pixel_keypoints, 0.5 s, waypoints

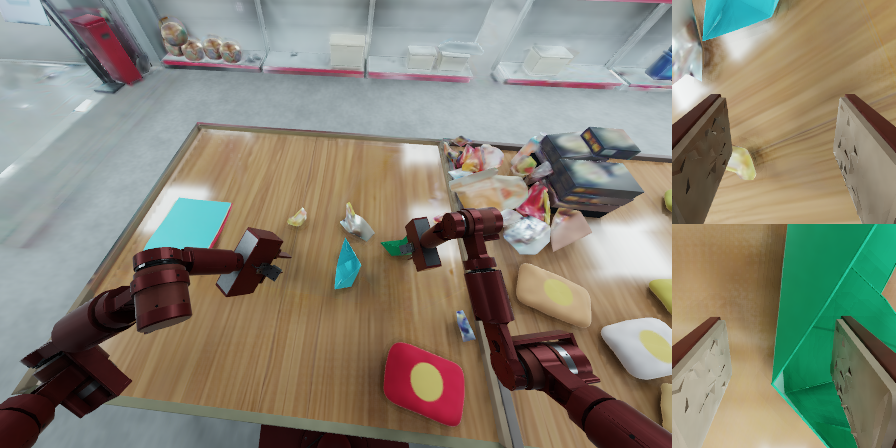R 246 92 756, -1 32 95, -16 -94 31, 36. L -141 99 586, 42 16 89, -52 85 9, 36. Base. Head 0 58. Camera 744, 1 -53 -85

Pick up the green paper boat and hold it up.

R587529501575547507573536494 L410557500441569500450546501 B500500500 E500500
